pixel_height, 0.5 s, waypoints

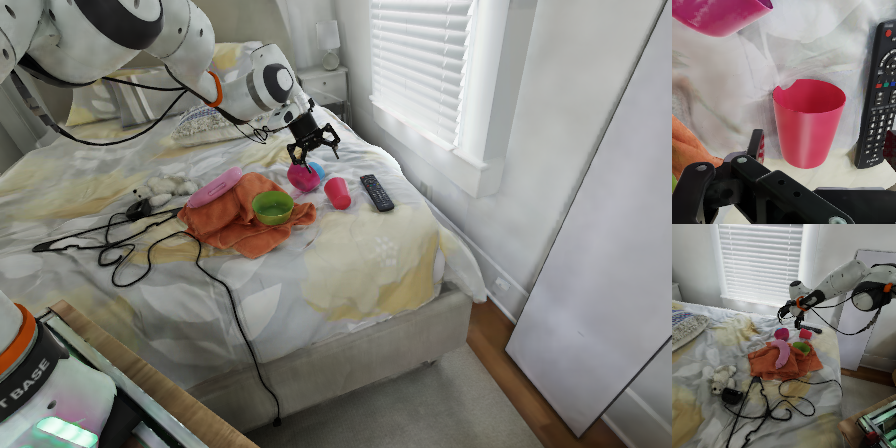R -74 431 902, 35 94 -2, 92 -34 18, 89. Camera 535, -5 58 81, 100 9 0

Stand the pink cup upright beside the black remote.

R338192013500500500500
